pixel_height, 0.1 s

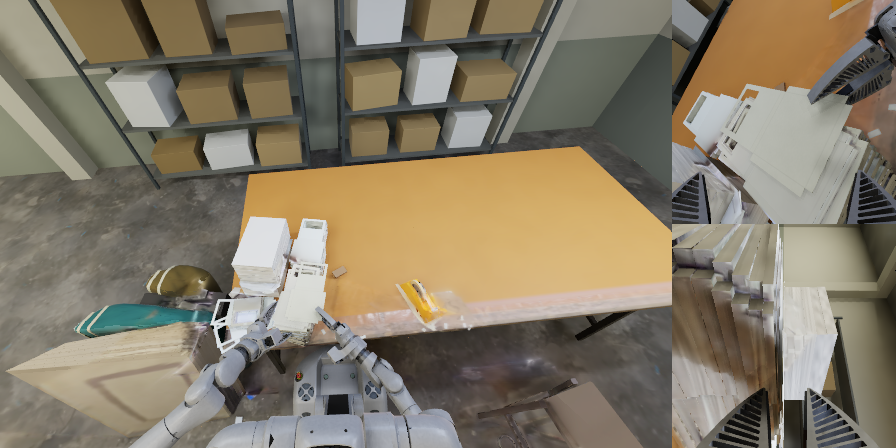R -106 1179 507, -70 0 72, 0 -100 -1, 29. L -237 1073 436, 32 62 72, 38 61 -69, 119. Camera 1333, -2 77 64, 100 3 0

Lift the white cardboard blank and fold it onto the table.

R319312153500500500498 L282319260500500500497
